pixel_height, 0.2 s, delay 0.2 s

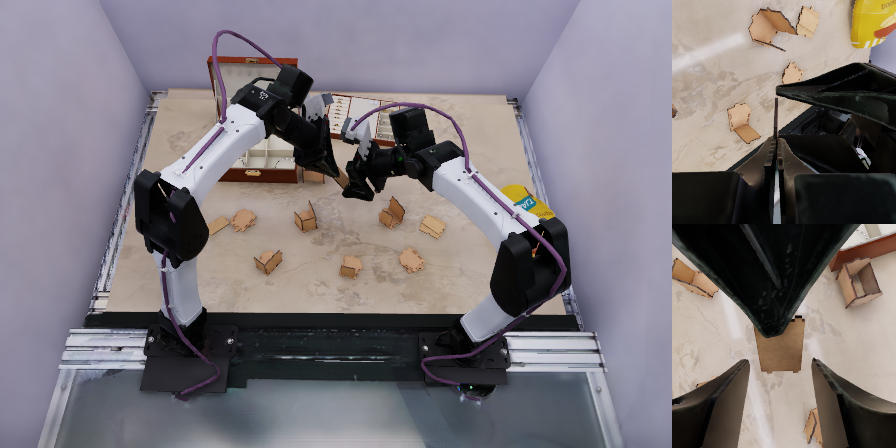R 43 766 508, -80 56 21, 30 7 95, 50. L 10 741 522, 65 76 9, 76 -63 -17, 2. Camera 960, 2 88 47, 100 -2 0

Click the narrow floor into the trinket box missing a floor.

R356185201496498501501 L334170219500500500498
